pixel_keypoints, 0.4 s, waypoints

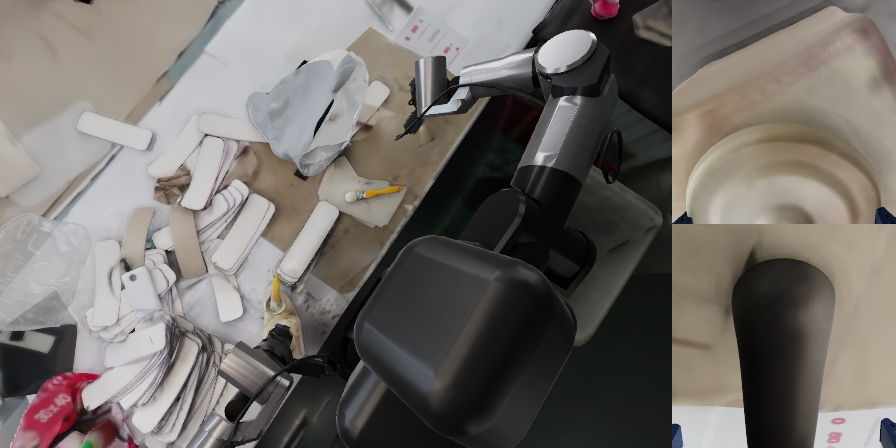R 284 -373 985, 28 -28 92, -84 -54 9, 76. L -145 310 858, 0 16 99, -25 96 -15, 66. Camera 1037, 0 -16 -99

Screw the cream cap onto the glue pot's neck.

R596305500611323500583298500 L435696510441701510448661507
